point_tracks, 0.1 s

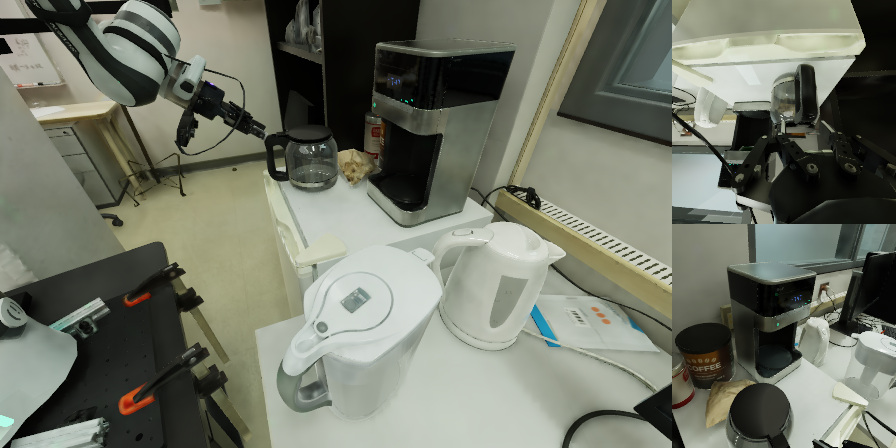R -192 -241 715, 77 35 53, -28 -56 78, 60. Camera 414, -2 -79 -61
0: (216.3, 104.8, 0.651)
1: (263.7, 136.3, 0.684)
2: (261.4, 127.1, 0.746)

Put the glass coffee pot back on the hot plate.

0: (222.3, 114.2, 0.682)
1: (267.1, 143.7, 0.709)
2: (266.6, 133.5, 0.771)
